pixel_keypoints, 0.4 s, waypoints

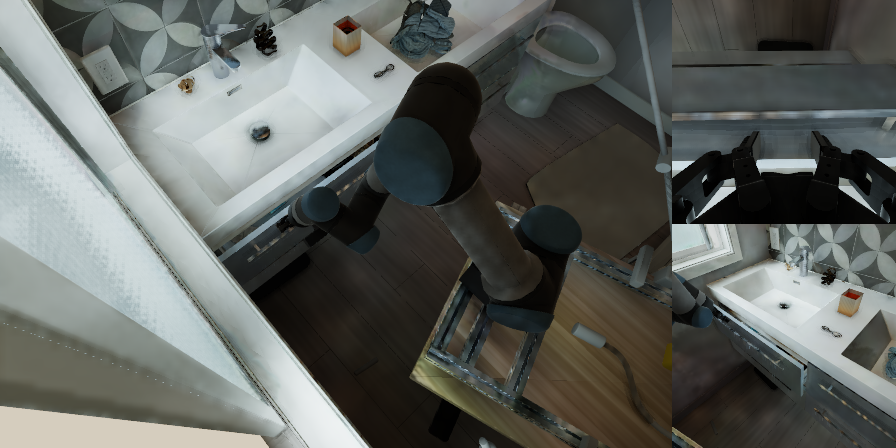R -121 -17 1199, -32 10 94, -76 58 -31, 52. Camera 983, 2 -45 -89

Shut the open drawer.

R461473510463470510440494508
